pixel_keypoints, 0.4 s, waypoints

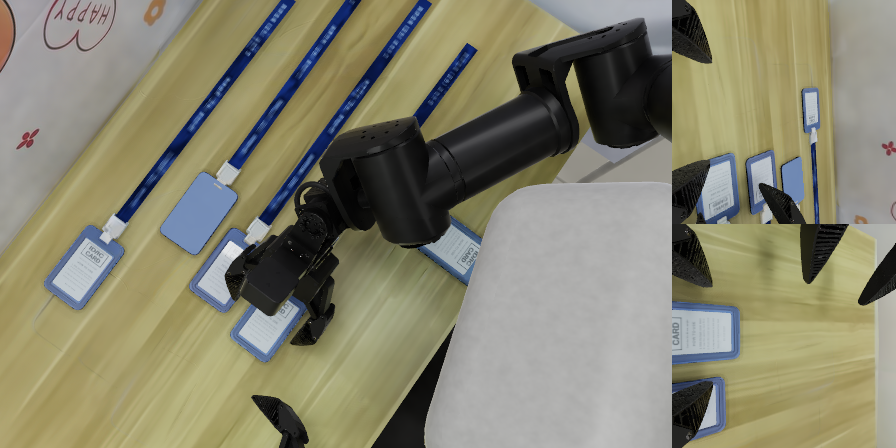R -100 135 967, -39 62 68, -80 -59 8, 91. L -143 251 899, -55 -46 69, 70 -71 8, 92. Camera 1020, 0 -15 -99

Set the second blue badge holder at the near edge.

R461574541459677538405617537
